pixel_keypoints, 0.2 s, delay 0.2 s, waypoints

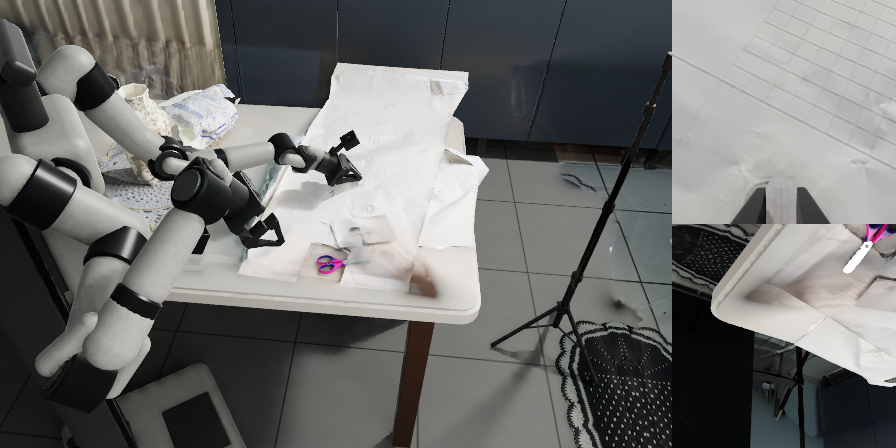R -119 1 979, 49 42 76, -48 -60 64, 89. L 58 -130 1546, 79 28 55, 25 67 -70, 11. Camera 985, 0 -73 -68

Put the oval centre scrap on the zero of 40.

R388452500444529502421474498 L486409502523434504521428500
